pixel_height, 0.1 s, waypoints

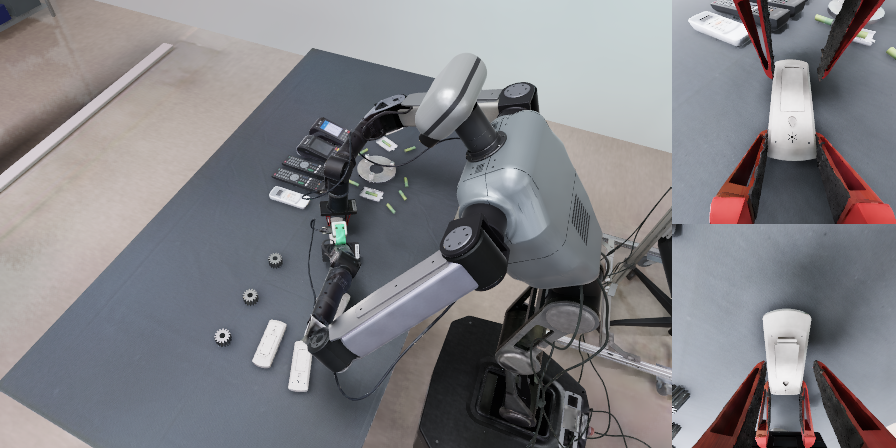R 9 1119 941, 0 100 -2, 99 0 11, 45. L 12 1153 879, -7 64 76, 100 0 9, 49. Camera 1167, 0 76 64, 100 0 0

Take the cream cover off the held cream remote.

R337222048502501500501 L339248013500500500457
